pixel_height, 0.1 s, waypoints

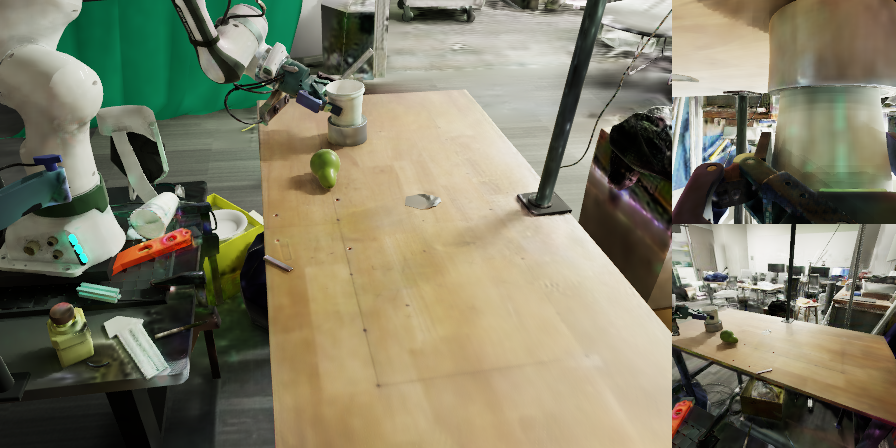R 27 526 1194, 89 35 -30, 31 1 95, 79. Camera 612, 0 59 81, 100 0 0

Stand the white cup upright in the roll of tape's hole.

R350111069501500499501
